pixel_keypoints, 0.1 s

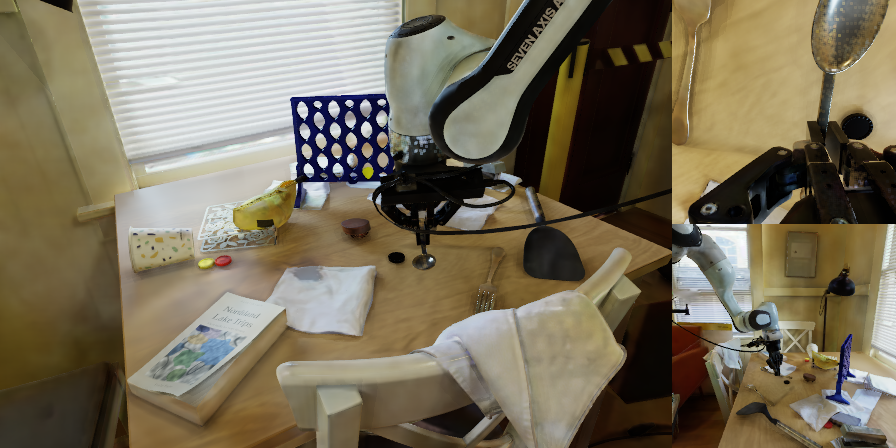R 148 21 741, 15 76 63, -99 8 13, 11. Camera 451, -7 -88 -48

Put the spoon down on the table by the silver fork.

R617424468619513472607512473
